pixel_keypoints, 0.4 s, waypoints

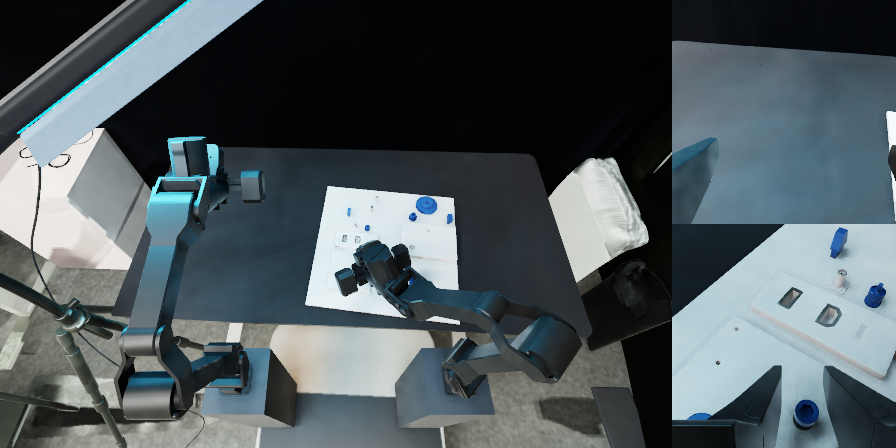R 67 89 906, -33 -29 90, 90 -37 21, 21. L -233 -93 757, 1 -32 95, 100 -1 -2, 86. Camera 867, -2 -54 -84

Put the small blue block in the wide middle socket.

R515489554500494561517491558 L372455500417435500368436500
